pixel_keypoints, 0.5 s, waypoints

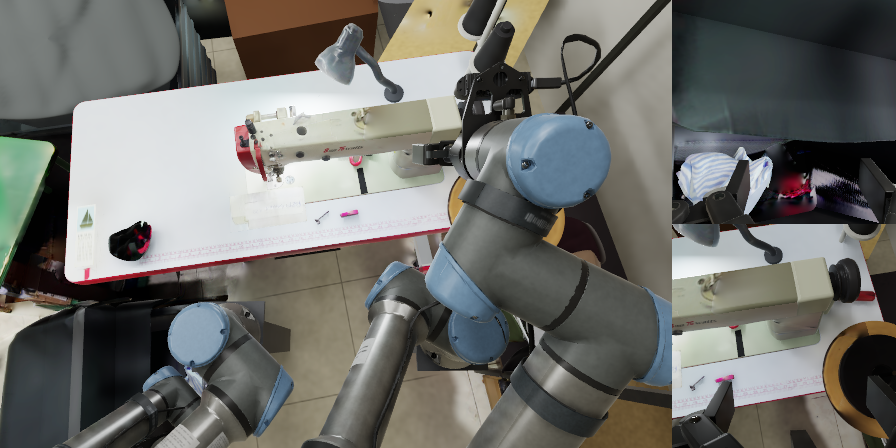R 186 -113 624, 2 -21 98, 100 -2 -2, 88. L -473 489 1053, -52 -13 84, -5 -98 -18, 74. Camera 986, -1 -29 -96

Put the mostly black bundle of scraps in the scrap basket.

L243786318259730366266799337
